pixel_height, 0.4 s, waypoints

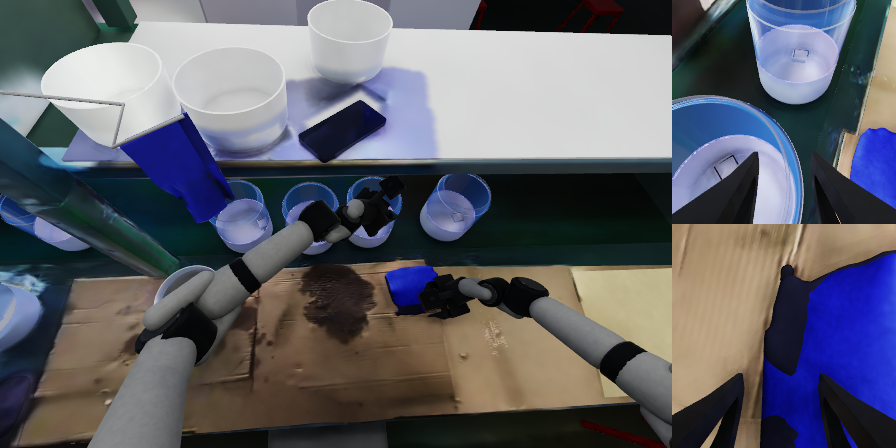R 285 739 162, -41 91 -11, -30 -2 95, 49. L 165 580 360, 75 56 36, 44 0 -90, 34. Camera 778, 4 87 48, 100 -5 0

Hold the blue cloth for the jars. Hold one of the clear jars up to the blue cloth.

R425308024499501499496 L391212197500500501497
